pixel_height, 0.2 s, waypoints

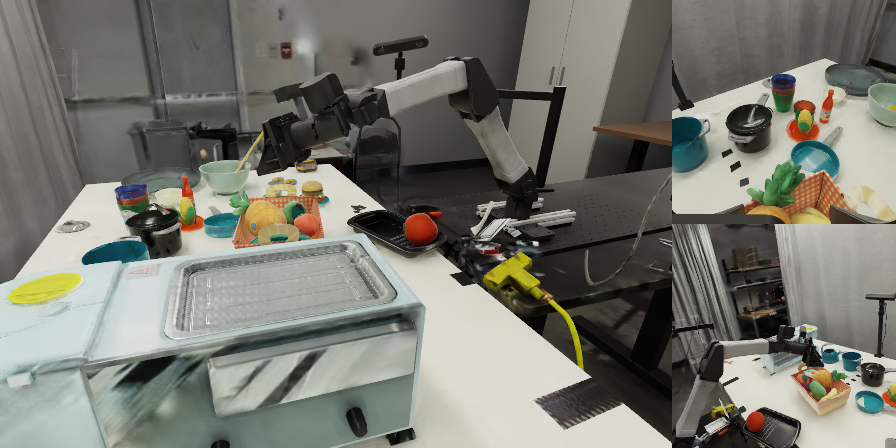R -143 233 845, -88 33 33, 34 -2 94, 73. Camera 441, 0 40 92, 100 0 0

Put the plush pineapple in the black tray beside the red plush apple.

R267179181502503495500
